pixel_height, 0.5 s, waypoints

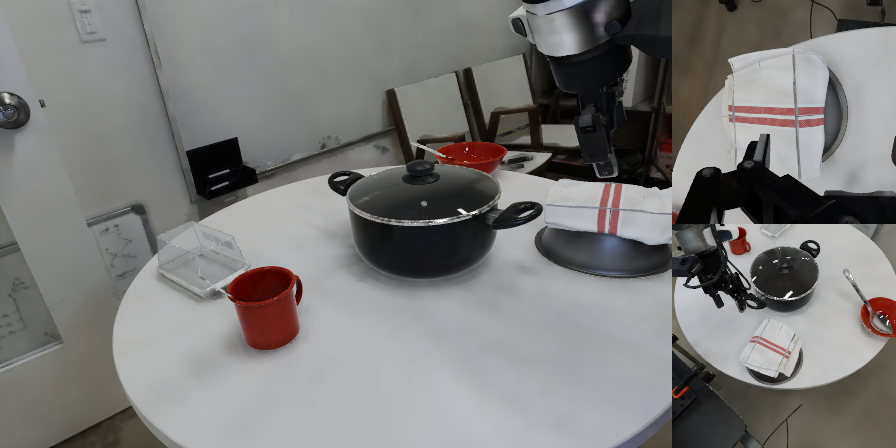R 320 198 550, 43 88 22, -47 43 -77, 85. Camera 398, -5 42 90, 99 12 0

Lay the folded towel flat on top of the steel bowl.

R610149199500500500500
